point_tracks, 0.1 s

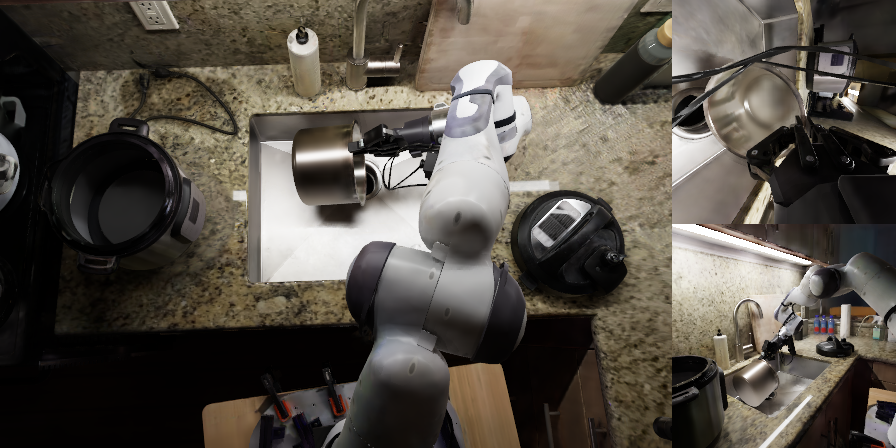R 41 -161 998, -94 14 32, -34 -18 -92, 12. Camera 989, 0 -23 -97
0: (410.5, 137.6, 0.959)
1: (357.2, 150.9, 1.013)
2: (352.7, 146.1, 0.983)

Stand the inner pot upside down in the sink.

0: (419.5, 141.4, 0.996)
1: (365.4, 152.4, 1.034)
2: (363.6, 149.2, 1.015)
